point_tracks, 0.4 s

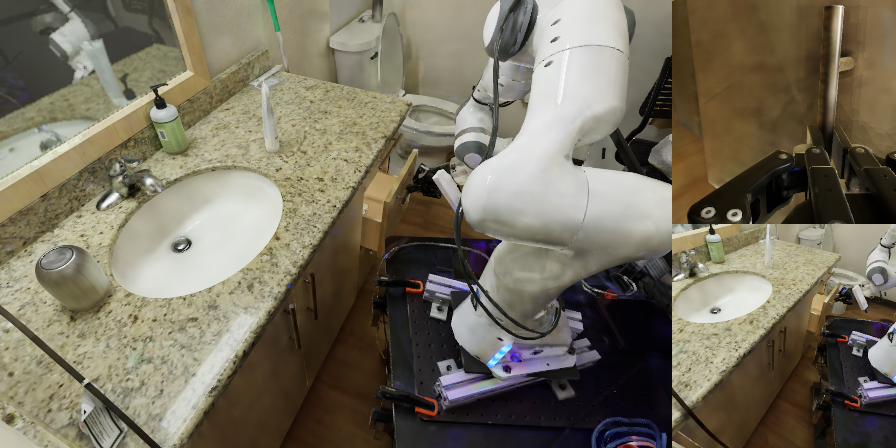R 249 -118 1223, -67 22 71, -60 -72 -35, 13. Camera 608, 0 -68 -73
0: (442.7, 177.3, 1.138)
1: (413.5, 192.0, 1.229)
2: (408.3, 184.6, 1.217)

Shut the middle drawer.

0: (424.8, 172.5, 1.160)
1: (395.2, 184.2, 1.247)
2: (392.3, 179.5, 1.239)
